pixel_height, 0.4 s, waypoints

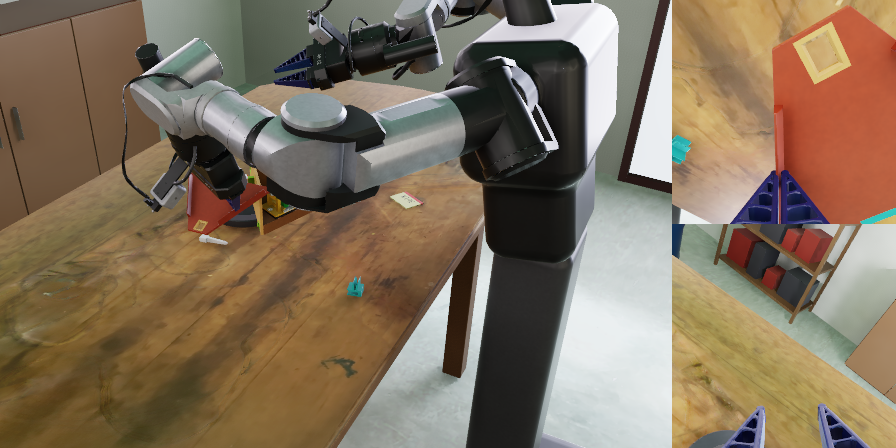R -112 461 1339, -96 25 8, -3 -42 91, 30. L -173 594 1048, 15 93 32, -62 -17 77, 4. Camera 788, 0 51 86, 100 0 0

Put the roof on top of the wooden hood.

R276069347524490523506 L252152262524496488496
